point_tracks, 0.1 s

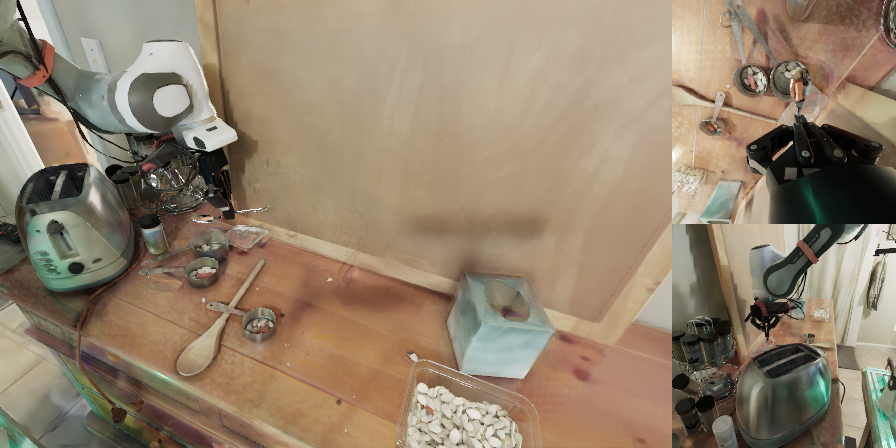R -244 -26 751, 12 82 56, -8 -55 83, 6. Camera 528, 6 -82 -57
0: (211.1, 163.6, 0.684)
1: (227.5, 215.4, 0.740)
2: (229.6, 209.5, 0.762)

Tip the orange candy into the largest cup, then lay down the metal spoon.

0: (209.9, 166.0, 0.687)
1: (227.4, 216.3, 0.746)
2: (229.2, 211.5, 0.763)
